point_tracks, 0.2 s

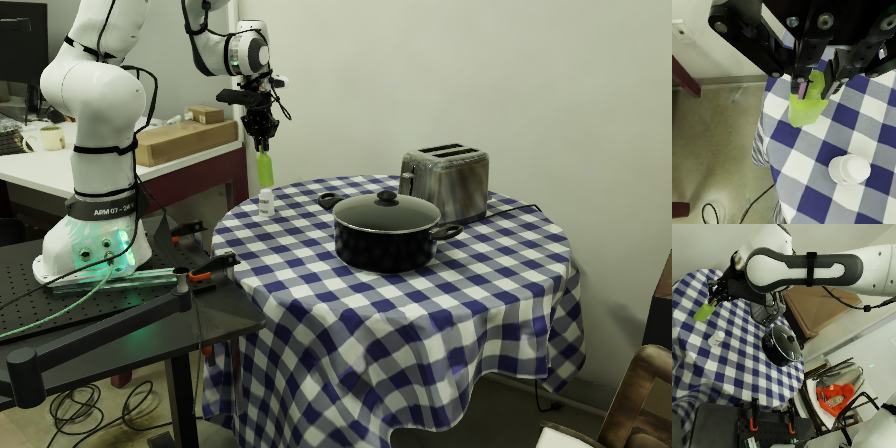R -209 -216 1716, 2 92 39, 80 22 -56, 19. Camera 609, 0 -93 -38
0: (259.0, 105.7, 1.668)
1: (257.1, 146.9, 1.727)
2: (267.2, 148.9, 1.705)

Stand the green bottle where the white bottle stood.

0: (257.6, 105.3, 1.662)
1: (257.0, 147.3, 1.713)
2: (262.2, 148.4, 1.702)
